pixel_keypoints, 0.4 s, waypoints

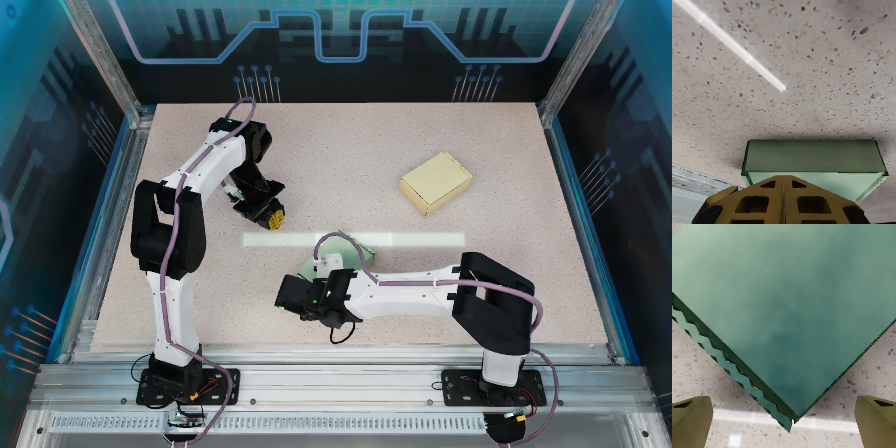R -13 163 949, -4 8 100, 99 -9 5, 72. L -134 2 987, 32 69 65, 64 -66 39, 0. Camera 946, 0 -50 -86

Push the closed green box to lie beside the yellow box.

R497617524472613520517606521 L398449451430493477405522458
